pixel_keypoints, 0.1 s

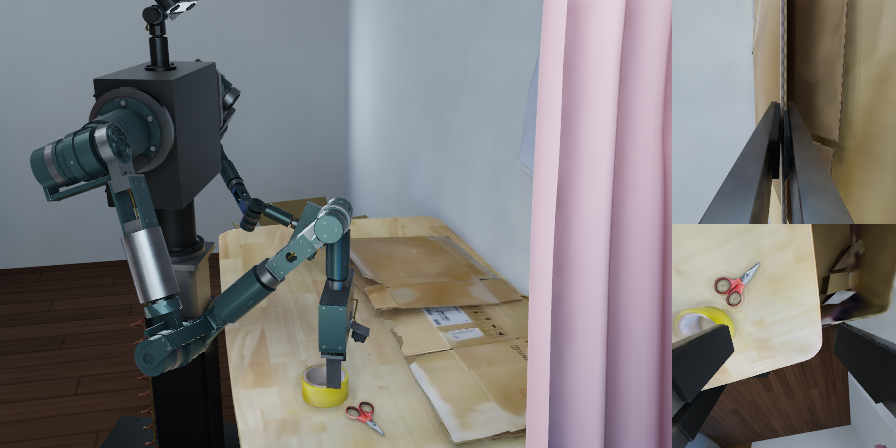R 1 249 1170, -1 94 33, -11 33 -94, 80. L 25 69 1956, 90 44 6, -44 88 19, 2. Camera 807, 0 -94 -34

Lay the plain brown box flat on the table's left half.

R503619499 L465497532500527531501521532
